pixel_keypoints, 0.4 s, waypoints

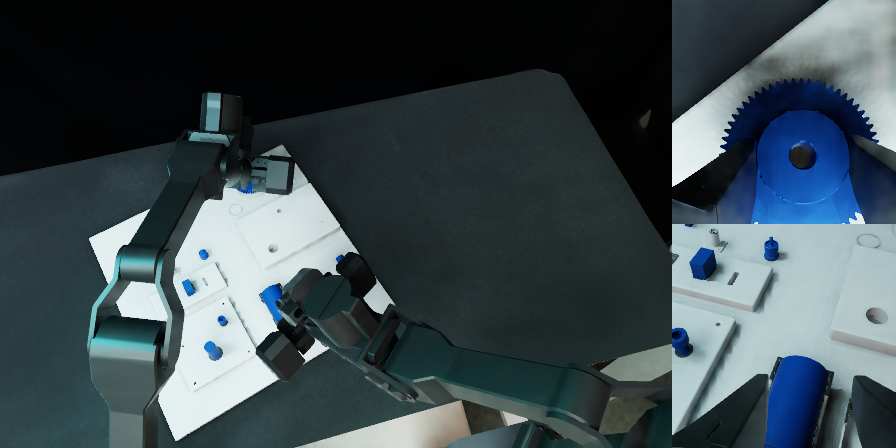R -65 105 745, -61 -22 76, 67 -66 34, 30. L -157 -88 920, 8 -4 100, 99 11 -7, 29. Camera 807, -2 -48 -88

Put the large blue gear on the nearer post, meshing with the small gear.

R506656500443627501466593499 L333480425368477437345478434
